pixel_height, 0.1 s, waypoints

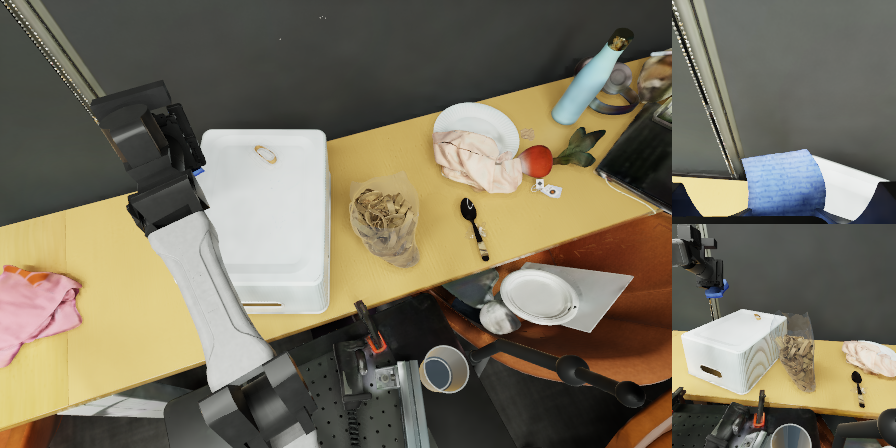R -278 536 414, -34 39 86, 93 -2 37, 48. Camera 827, 0 89 45, 100 0 0

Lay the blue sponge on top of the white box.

R223153223500521503498
